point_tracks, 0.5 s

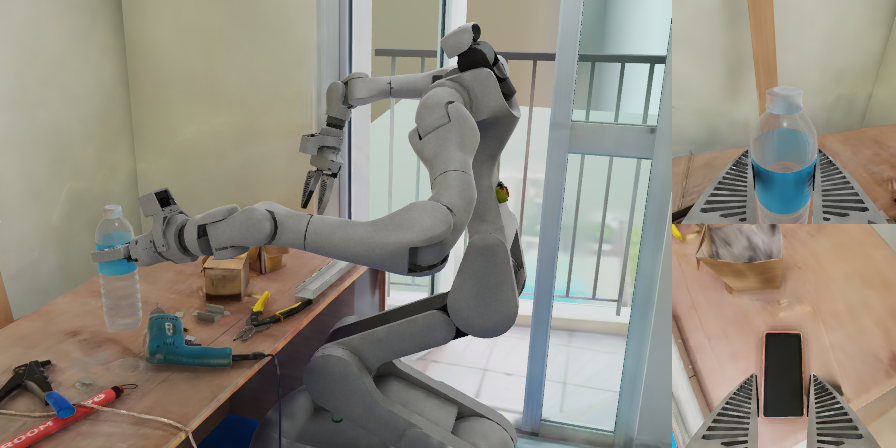R -68 -50 2333, -26 96 12, -63 -26 73, 65. L -433 51 1569, -74 12 67, 62 -27 73, 80. Base. Camera 845, 0 -94 -34
0: (323.4, 167.4, 2.319)
1: (321.8, 210.6, 2.302)
2: (303.9, 203.4, 2.365)
10: (151.3, 243.6, 1.489)
11: (136.5, 242.6, 1.606)
12: (94.4, 257.5, 1.532)
base: (0.000, 0.000, 0.000)

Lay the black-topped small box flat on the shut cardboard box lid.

0: (325.9, 171.2, 2.329)
1: (329.2, 216.4, 2.295)
2: (301.8, 205.0, 2.392)
10: (151.3, 243.6, 1.489)
11: (135.4, 243.0, 1.604)
12: (95.6, 257.1, 1.534)
